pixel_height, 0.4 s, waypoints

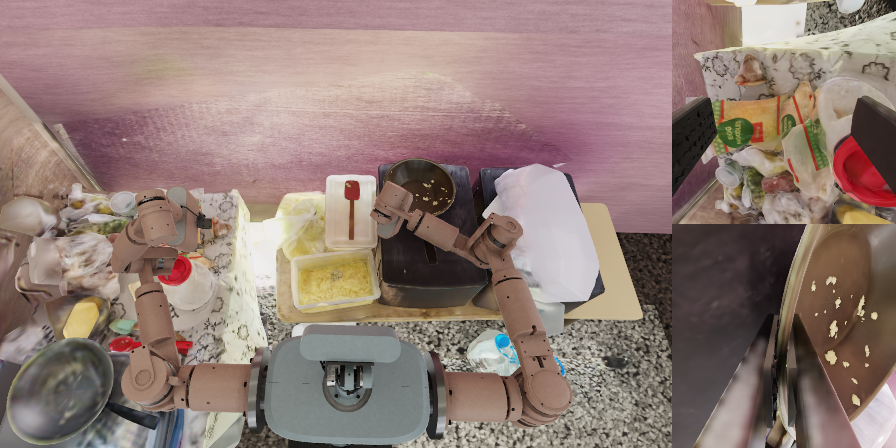R 231 1192 692, 35 79 51, 38 -61 69, 3. L -388 1021 530, -2 96 26, 5 26 -96, 82. Camera 1506, 0 88 48, 100 0 0

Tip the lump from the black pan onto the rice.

R403215296500498501497 L200231484500500500500
